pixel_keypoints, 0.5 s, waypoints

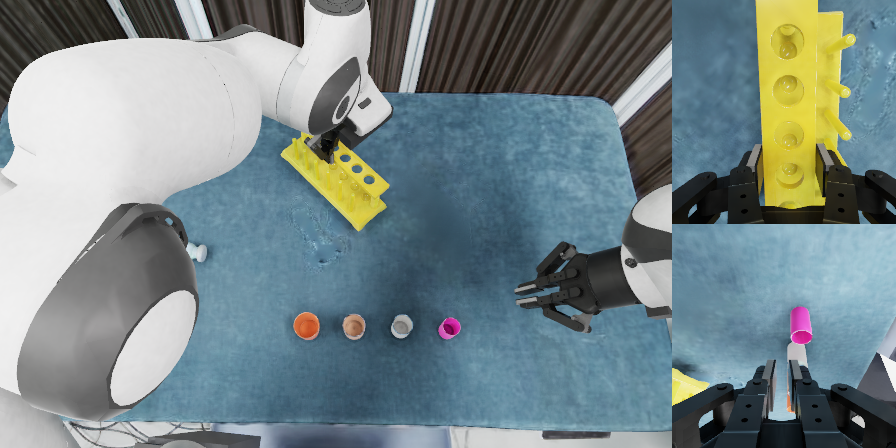R 293 108 677, -54 31 78, -3 92 -39, 11. L 4 -140 836, 1 39 92, -73 63 -26, 37. Camera 849, -2 -39 -92

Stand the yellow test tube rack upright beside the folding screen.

R837566468743583469746609471 L539359473532422482537410472
